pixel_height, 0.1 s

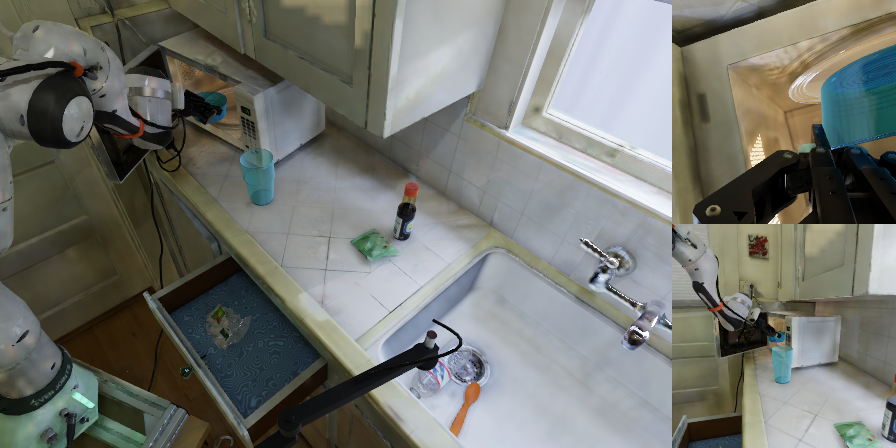R -345 677 1124, 58 52 62, -60 -24 76, 6. Camera 827, 1 72 70, 100 -1 0

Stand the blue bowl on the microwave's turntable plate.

R229106134498500501494
